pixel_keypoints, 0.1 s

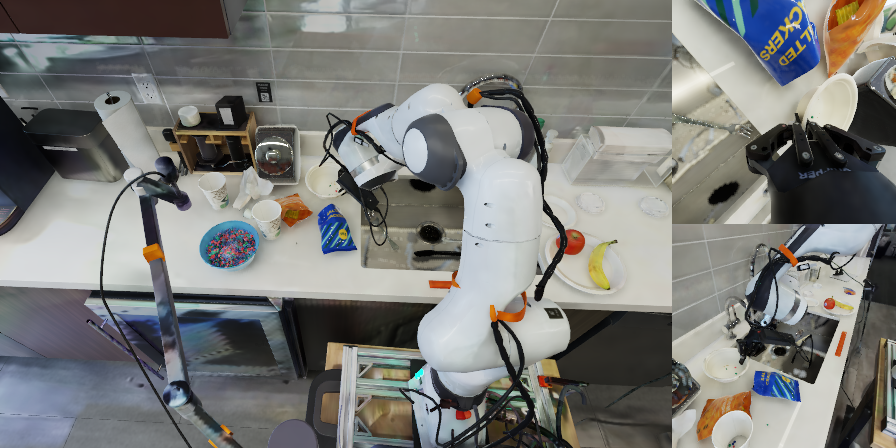R 24 -111 1244, -47 28 84, -72 -67 -18, 10. Camera 1131, 0 -62 -78

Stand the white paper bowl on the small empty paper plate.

R540424476526453478517440478
